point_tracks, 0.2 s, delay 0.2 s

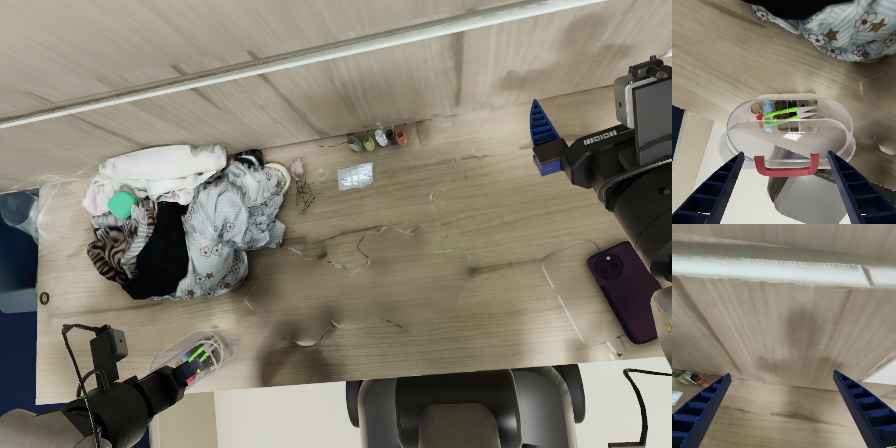R 286 -146 562, -10 -76 65, 93 -30 -20, 102. L -263 253 807, 18 -1 98, 83 -54 -15, 83. Camera 863, -23 -8 -97
0: (638.9, 167.3, 0.484)
1: (532.1, 114.0, 0.574)
2: (643.0, 76.6, 0.550)
10: (133.2, 405.8, 0.689)
11: (200.5, 362.9, 0.799)
12: (151.5, 393.9, 0.815)

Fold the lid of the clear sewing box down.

10: (133.2, 405.9, 0.688)
11: (193.5, 367.3, 0.801)
12: (158.1, 389.7, 0.812)
